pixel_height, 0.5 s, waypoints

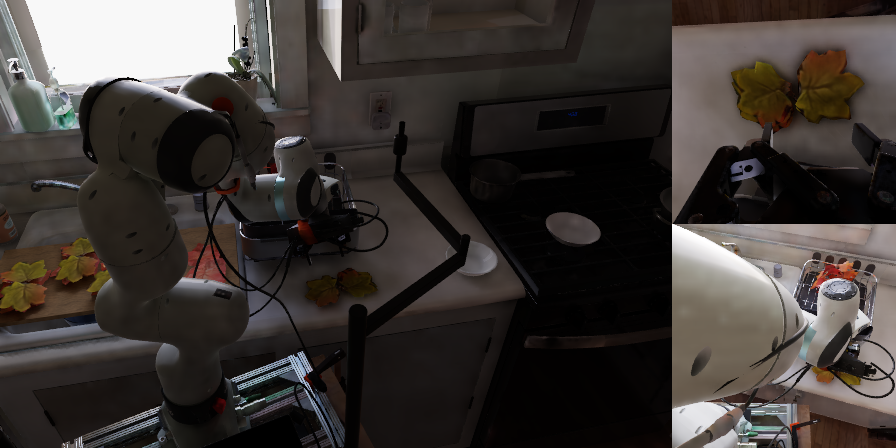R -19 832 931, 21 98 4, -96 22 -16, 78. Camera 936, 0 61 79, 100 -1 0

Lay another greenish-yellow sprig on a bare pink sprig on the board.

R327294035500500499501
